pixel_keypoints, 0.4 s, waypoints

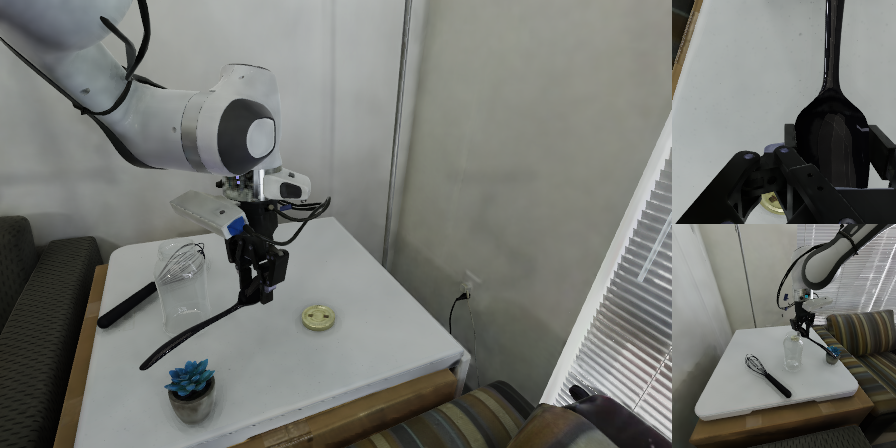R -135 112 614, -5 93 36, -74 -28 61, 54. Camera 486, 5 -90 -44

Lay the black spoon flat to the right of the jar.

R435554598434650603423638560
